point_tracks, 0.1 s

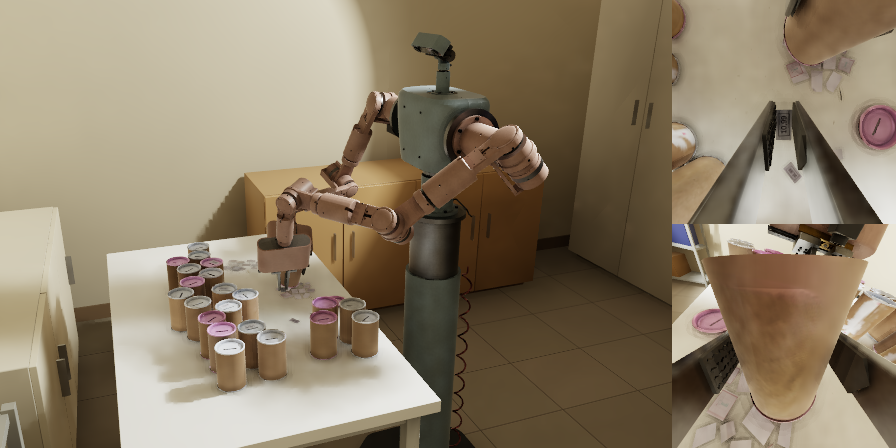R -138 137 2010, 9 67 -74, -96 -15 -25, 70. L -160 181 1921, -9 72 69, 97 -10 23, 14. Camera 905, 0 -94 -34
0: (290.1, 241.5, 2.099)
1: (305.6, 269.8, 2.021)
2: (277.5, 266.0, 1.998)
10: (283.7, 257.3, 1.838)
11: (288.2, 284.0, 1.925)
12: (276.8, 285.4, 1.917)

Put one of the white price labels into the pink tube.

0: (290.3, 242.2, 2.101)
1: (304.2, 270.3, 2.023)
2: (279.4, 267.0, 2.003)
10: (285.4, 236.4, 1.820)
11: (287.4, 264.6, 1.906)
12: (278.1, 265.8, 1.898)
